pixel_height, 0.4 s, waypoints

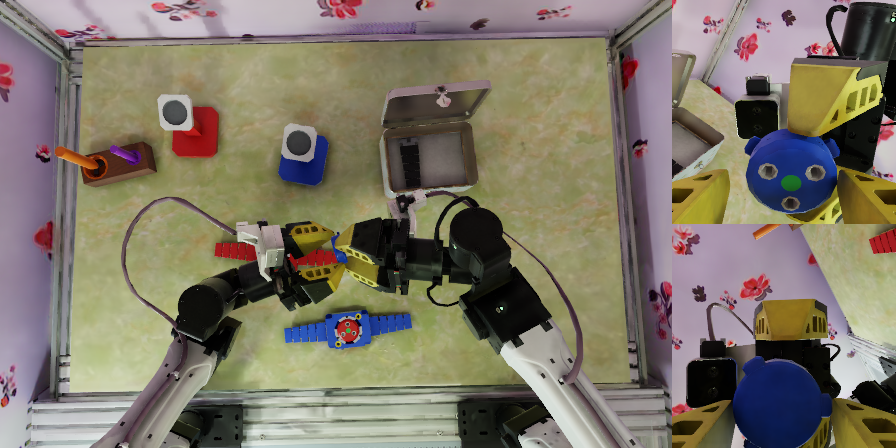R 12 604 13, -96 25 8, 18 85 -50, 46. L -4 611 17, 93 -9 36, 26 -53 -81, 52. Camera 862, 0 100 9, 100 0 0

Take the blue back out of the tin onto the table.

R345253258500500500485 L333252254501500499499
